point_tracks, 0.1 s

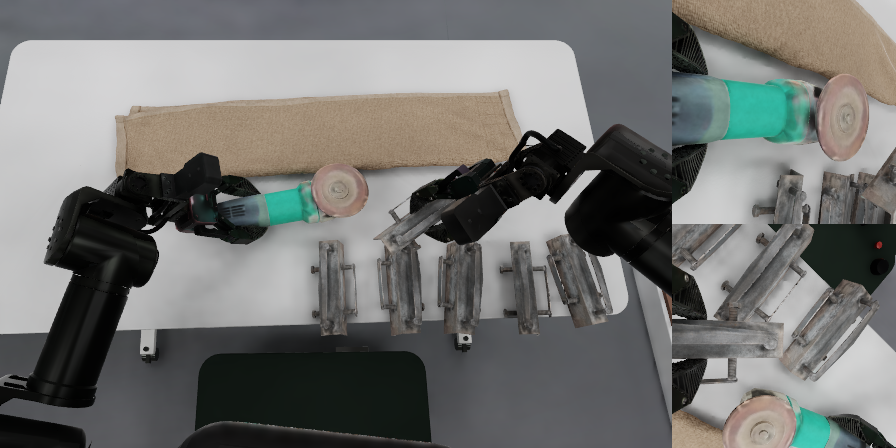R 143 -7 797, -47 27 84, -57 -82 -5, 34. L -136 -20 880, 67 8 74, 22 93 -29, 59. Camera 858, 4 -31 -95
0: (472.8, 197.4, 0.696)
1: (430.9, 233.4, 0.799)
2: (412.7, 206.6, 0.796)
10: (205.3, 206.3, 0.792)
11: (265.9, 233.2, 0.868)
12: (258.6, 193.4, 0.892)

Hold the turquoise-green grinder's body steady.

0: (481.3, 178.6, 0.702)
1: (432.0, 204.5, 0.805)
2: (426.5, 194.0, 0.804)
10: (205.2, 206.3, 0.792)
11: (264.0, 222.6, 0.874)
12: (260.5, 203.7, 0.885)
